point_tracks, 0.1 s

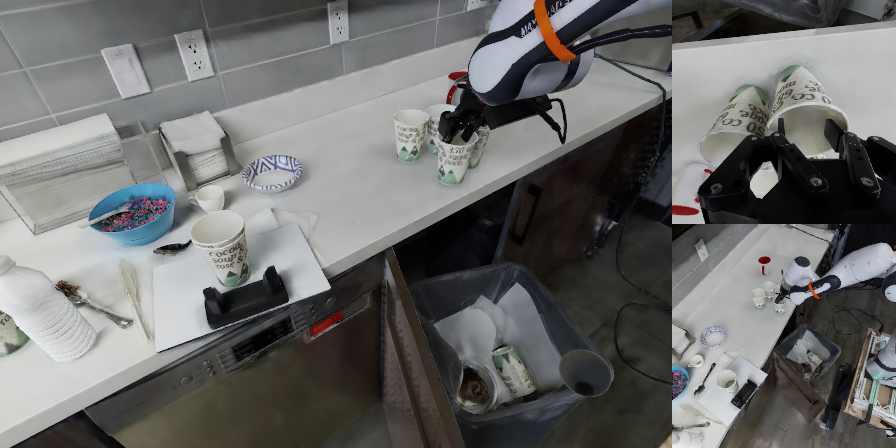R 271 -190 830, -9 49 86, -90 32 -28, 52. Camera 517, -7 -76 -65
0: (478.8, 98.0, 0.726)
1: (468.8, 136.0, 0.840)
2: (442.8, 144.2, 0.820)

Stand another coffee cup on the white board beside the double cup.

0: (479.6, 97.1, 0.724)
1: (469.4, 135.3, 0.837)
2: (443.3, 143.5, 0.817)
